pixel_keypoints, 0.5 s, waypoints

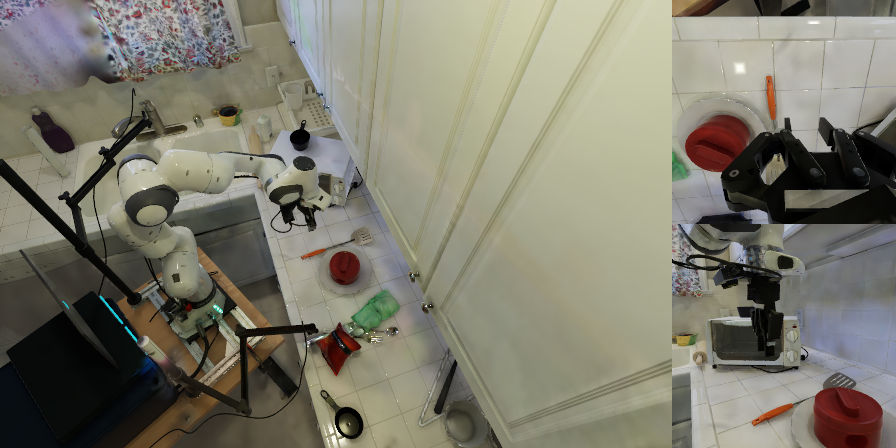R -104 1 1418, -2 56 83, -30 -79 53, 44. Camera 1290, 0 -59 -81

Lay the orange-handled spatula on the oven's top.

R474495495478530495473515492
